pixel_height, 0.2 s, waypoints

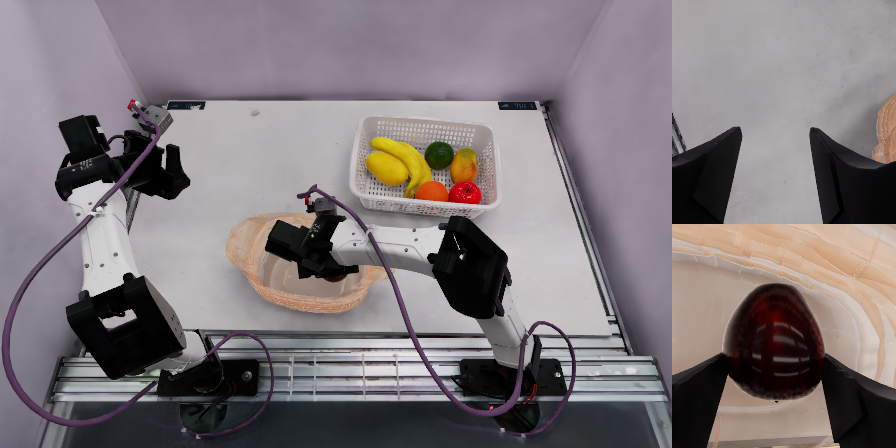R -27 873 434, 9 82 56, 99 -14 5, 73. L -338 693 545, 34 59 73, 91 0 -42, 58. Camera 933, -2 85 52, 100 2 0

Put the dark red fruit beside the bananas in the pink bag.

R337262058502503498476 L173174241501500500501
